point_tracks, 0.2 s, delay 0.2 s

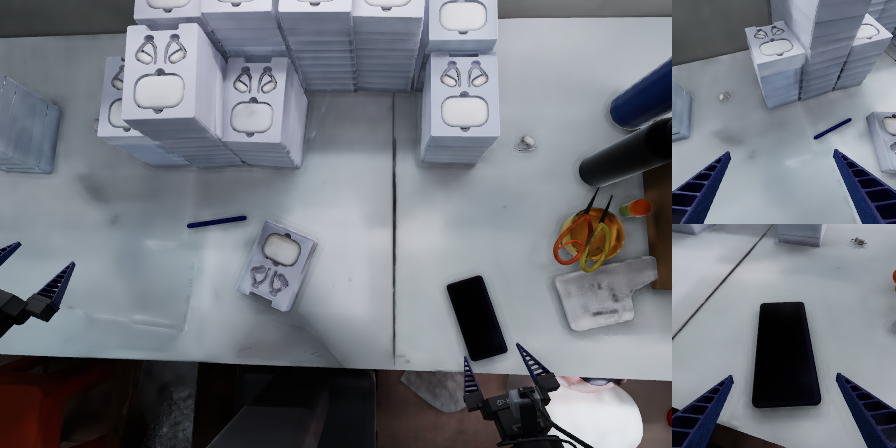R 310 258 771, -17 -74 65, 96 -27 -6, 103. L -486 54 644, 31 -71 63, 94 31 -11, 103. Camera 868, -9 -12 -99
0: (521.9, 418.9, 0.694)
1: (462.3, 362.0, 0.775)
2: (523.7, 346.3, 0.767)
10: (-22.8, 319.2, 0.568)
11: (74.2, 268.4, 0.637)
12: (10.1, 244.6, 0.651)

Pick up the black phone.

0: (520.3, 415.2, 0.703)
1: (461.0, 359.9, 0.783)
2: (521.3, 343.6, 0.777)
